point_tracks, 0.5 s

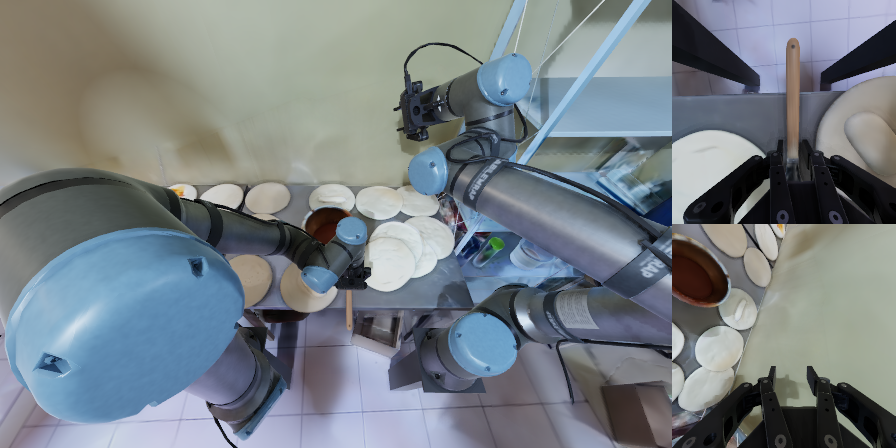R 182 -300 655, -33 -22 92, -25 -92 -31, 50. L 46 203 799, 1 63 78, -100 -1 3, 32. Camera 771, -1 -62 -78
0: (429.4, 109.0, 0.545)
1: (401.7, 131.8, 0.666)
2: (397.8, 105.8, 0.644)
10: (350.5, 265.5, 0.706)
11: (341.8, 282.1, 0.800)
12: (356.7, 282.4, 0.798)

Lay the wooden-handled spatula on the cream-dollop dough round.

0: (429.4, 109.0, 0.545)
1: (401.7, 131.7, 0.666)
2: (397.8, 105.9, 0.644)
10: (350.6, 264.1, 0.711)
11: (342.0, 280.9, 0.805)
12: (356.7, 281.2, 0.804)
